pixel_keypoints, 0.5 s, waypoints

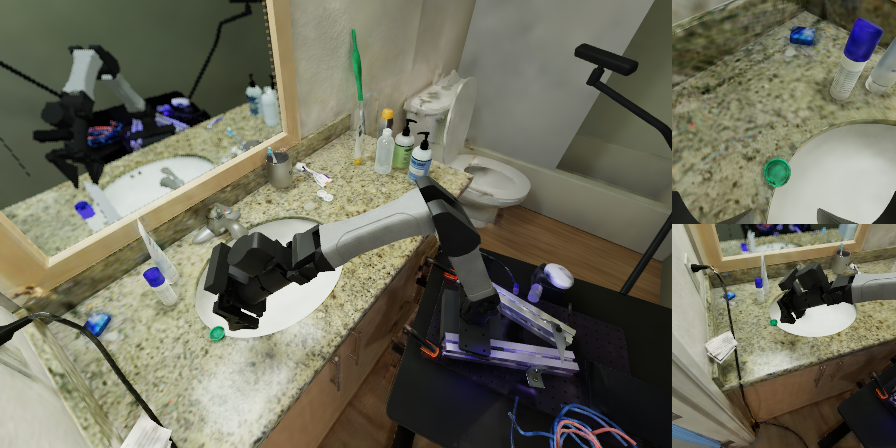R -212 196 670, -78 49 38, -10 -71 70, 54. Camera 671, 0 -71 -70

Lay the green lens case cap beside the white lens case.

R429615513388674510393627509
